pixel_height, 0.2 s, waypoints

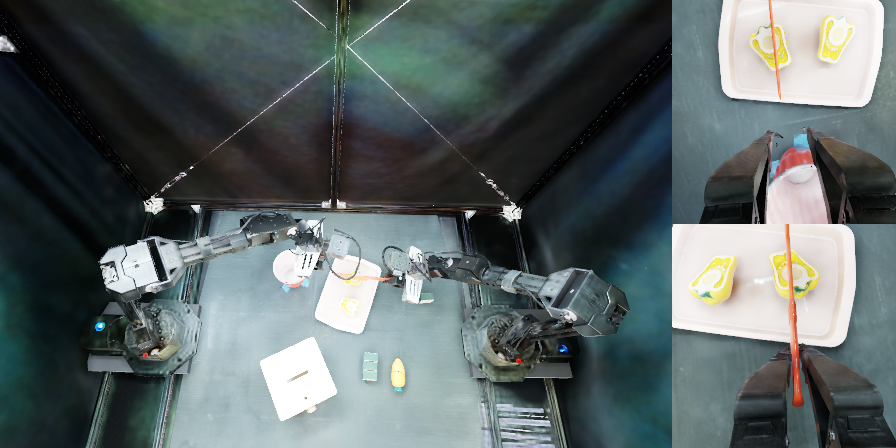R 168 1052 324, -66 75 10, 16 1 99, 4. L -21 981 350, 35 93 -8, -20 -1 -98, 25. Camera 1121, 2 90 43, 100 -2 0

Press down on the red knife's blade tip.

R387276066501502498496 L314247166501498499501
